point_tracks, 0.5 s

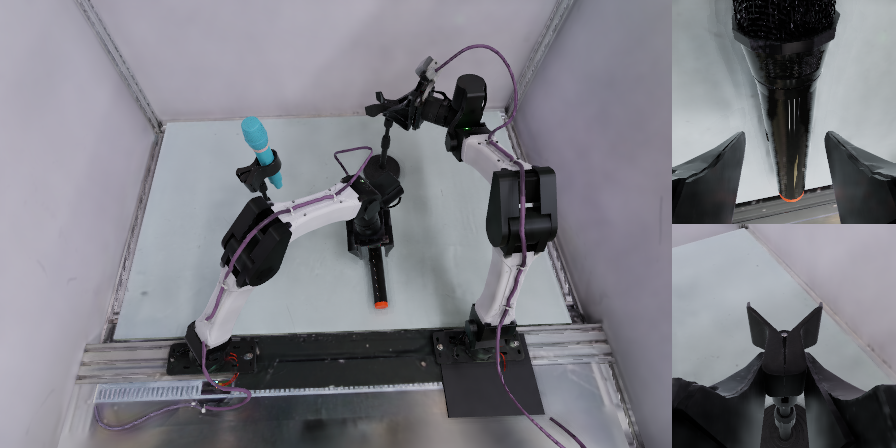R 133 -283 946, -87 -39 30, 49 -76 43, 25. L 95 71 984, 19 41 89, 98 -12 -15, 57. Camera 937, -1 -49 -87
0: (436.8, 123.6, 0.910)
1: (386.3, 114.0, 0.936)
2: (394.3, 102.4, 0.956)
10: (367.7, 233.7, 0.877)
11: (388.5, 250.3, 0.978)
12: (358.3, 253.7, 0.990)

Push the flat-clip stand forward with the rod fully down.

0: (436.5, 124.9, 0.911)
1: (388.7, 112.1, 0.946)
2: (392.3, 107.1, 0.955)
10: (363.0, 230.8, 0.856)
11: (381.3, 251.3, 0.958)
12: (350.1, 254.3, 0.964)
